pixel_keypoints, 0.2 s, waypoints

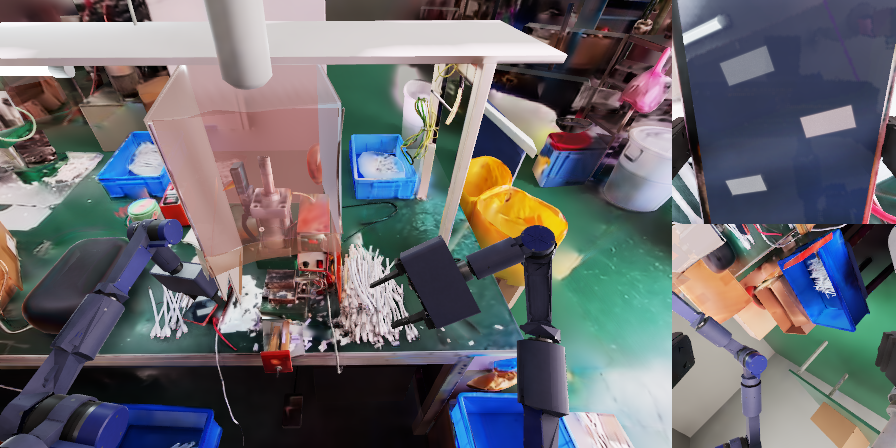R 98 153 614, -86 44 25, 47 88 6, 81. L -361 208 891, 22 67 71, 94 6 -35, 79. Base. Camera 793, 0 -74 -67

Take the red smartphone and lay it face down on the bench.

R610582500538583500564655500 L347575496379612504363608488 B500500500
